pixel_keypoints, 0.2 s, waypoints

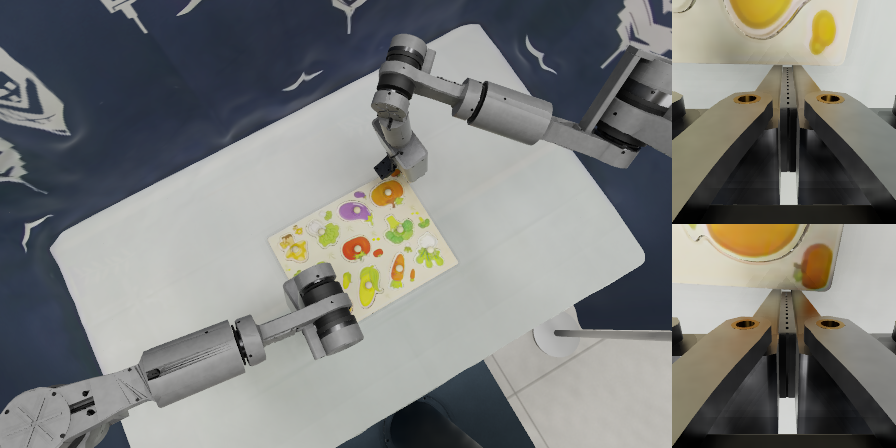R 141 -104 864, 23 14 96, -53 -81 24, 0. L -48 193 796, -7 41 91, 55 78 -30, 0. Camera 838, 0 -23 -97

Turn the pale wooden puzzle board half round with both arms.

R563392500570424501564413501 L481644498482670498476657498
